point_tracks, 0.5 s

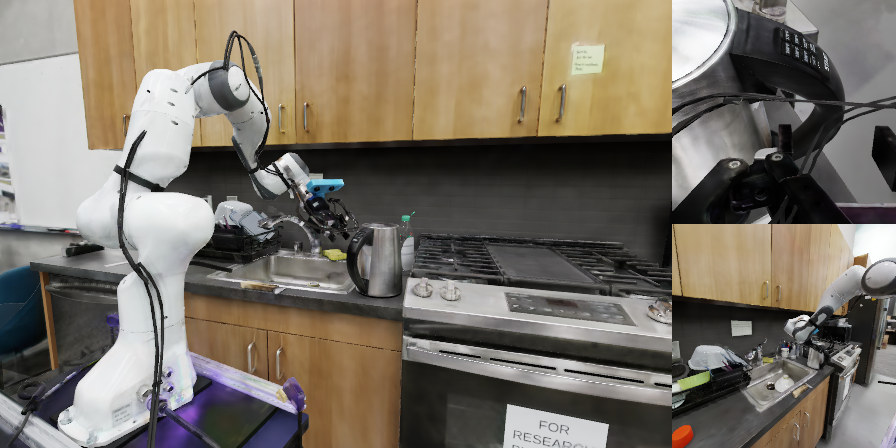R 12 42 1026, 55 68 -49, -73 11 -67, 53. Camera 501, 0 -99 -14
0: (319.8, 212.0, 1.084)
1: (348.0, 235.7, 1.051)
2: (331.1, 238.9, 1.001)

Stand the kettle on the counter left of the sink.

0: (331.0, 227.8, 1.035)
1: (358.5, 256.4, 1.012)
2: (341.8, 260.5, 0.961)
